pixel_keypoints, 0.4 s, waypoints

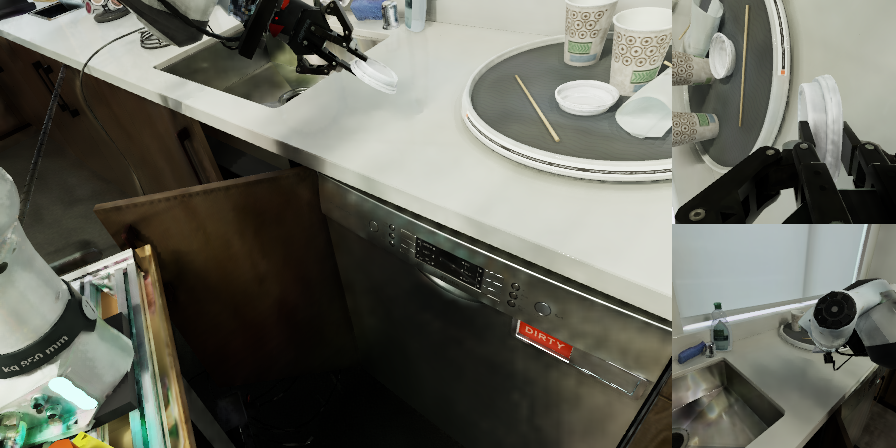R 35 -274 772, 86 48 17, -49 69 53, 22. Camera 1207, -17 -72 -67

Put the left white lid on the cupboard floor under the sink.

R436198486500255507493270490
